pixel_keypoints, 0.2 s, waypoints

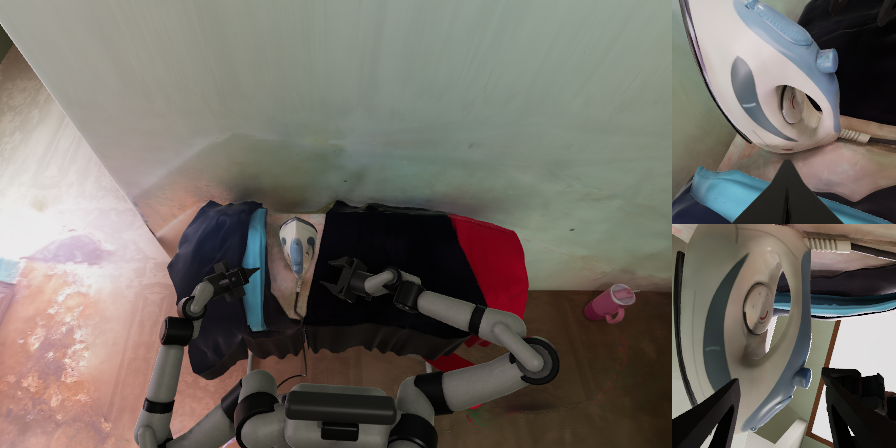R -21 132 1093, -80 -17 57, -38 89 -27, 54. L -215 122 1081, 74 -28 62, 36 93 -1, 0. Camera 1146, 3 -52 -85

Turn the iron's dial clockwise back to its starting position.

R533591494501552496489592494
